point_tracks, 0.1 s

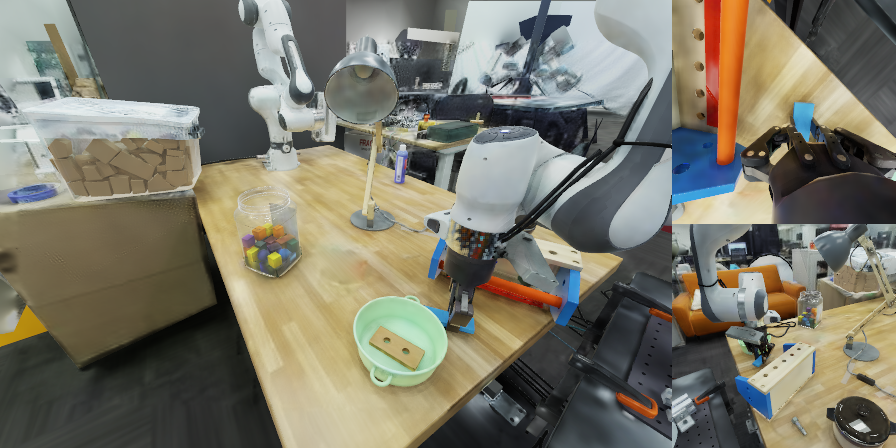R 226 183 513, 2 88 48, -35 45 -82, 32. Camera 437, -2 -87 -49
0: (466.9, 269.4, 0.456)
1: (453.3, 309.5, 0.534)
2: (453.5, 329.6, 0.492)

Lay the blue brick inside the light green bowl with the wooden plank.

0: (502.5, 247.3, 0.394)
1: (481.1, 301.8, 0.461)
2: (483.5, 310.6, 0.444)
